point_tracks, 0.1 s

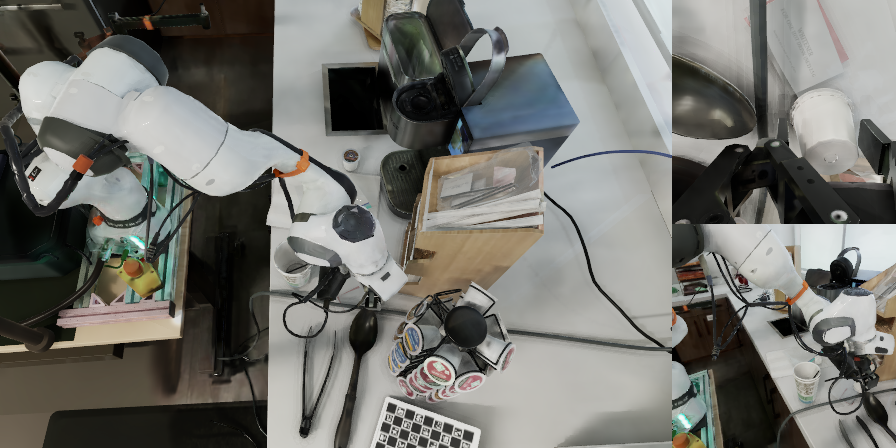R 99 155 1011, 21 46 86, 10 -89 45, 55. Camera 1002, 0 -45 -89
0: (370.9, 271.7, 0.908)
1: (377.4, 306.1, 0.995)
2: (379.3, 275.4, 1.028)

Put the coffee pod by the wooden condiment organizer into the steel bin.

0: (372.5, 272.8, 0.912)
1: (379.1, 306.8, 0.999)
2: (381.0, 276.3, 1.032)
